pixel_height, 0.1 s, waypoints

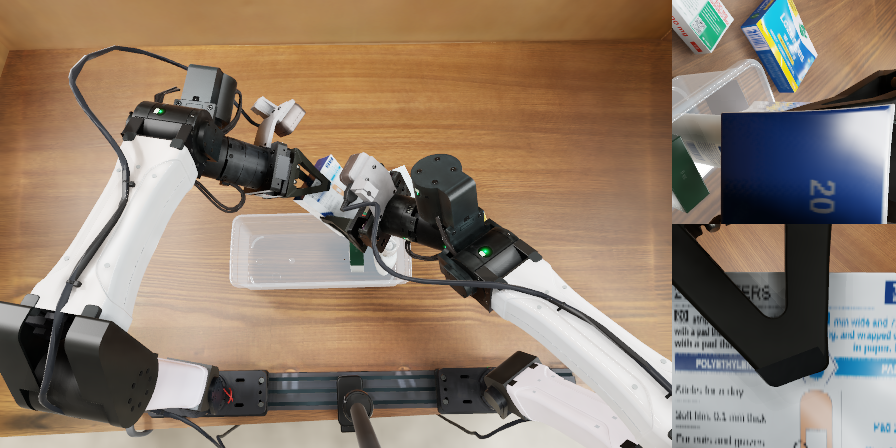R 6 570 220, -78 47 41, 47 0 88, 69. L -30 552 237, 83 56 -2, 53 -80 -28, 37. Camera 788, 0 95 30, 100 0 0

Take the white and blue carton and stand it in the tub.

R339200217500499499526 L316185238499501499497
